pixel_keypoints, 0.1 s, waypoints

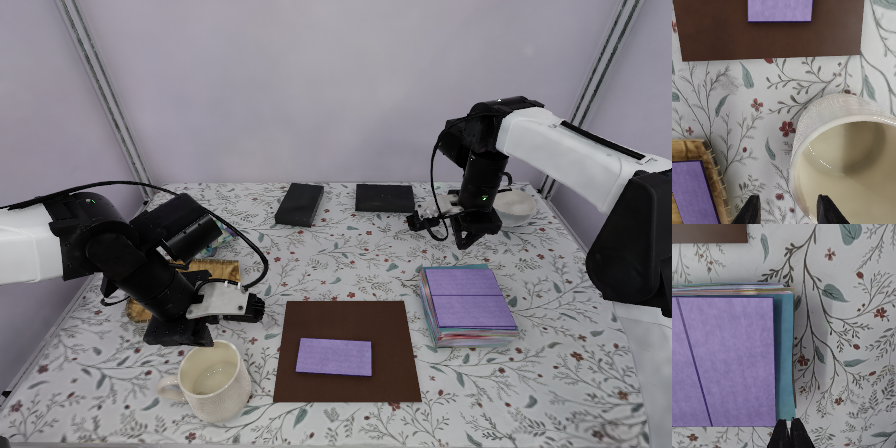R 239 37 655, 1 77 64, 0 -64 77, 0. L -194 163 530, 21 65 73, -2 75 -67, 30. Camera 578, -1 -77 -64

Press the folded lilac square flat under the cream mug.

R640451503627535501624525502 L338614538375697528383648533
